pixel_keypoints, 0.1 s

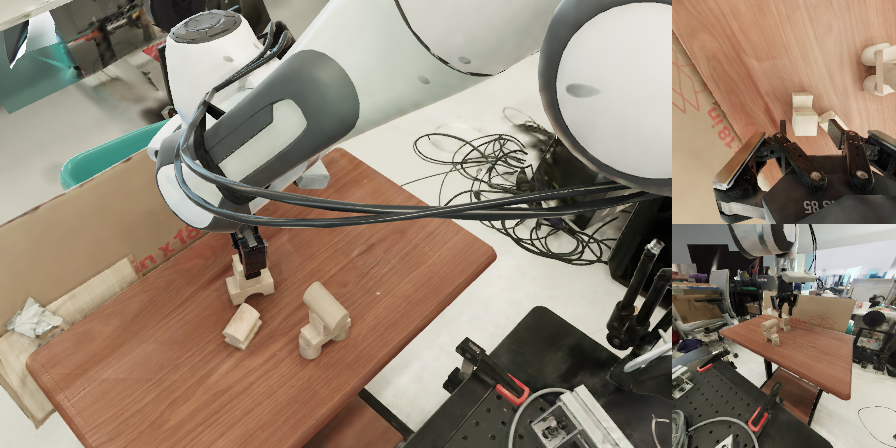R -121 42 834, 0 66 75, 39 69 -61, 58. Camera 736, 0 -66 -75

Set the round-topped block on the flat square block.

R394436456396504462418570457
